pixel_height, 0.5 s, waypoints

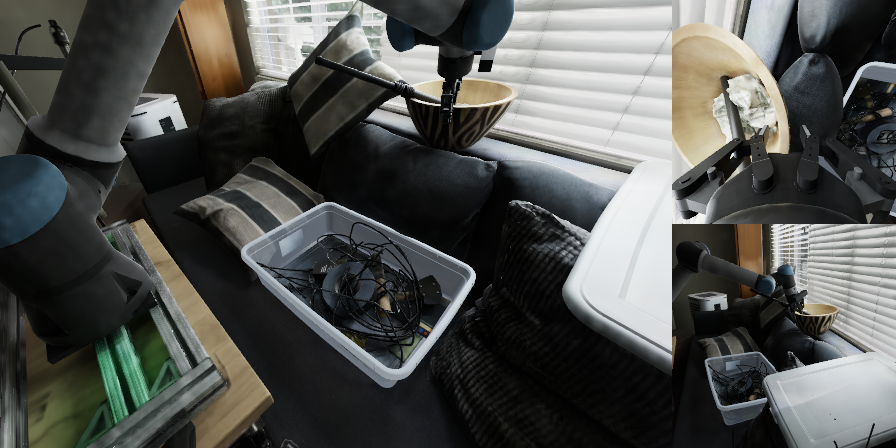R 287 224 758, 17 94 31, -41 35 -84, 49. Camera 695, -3 61 79, 100 5 0

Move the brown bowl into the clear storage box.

R448119448500500500451
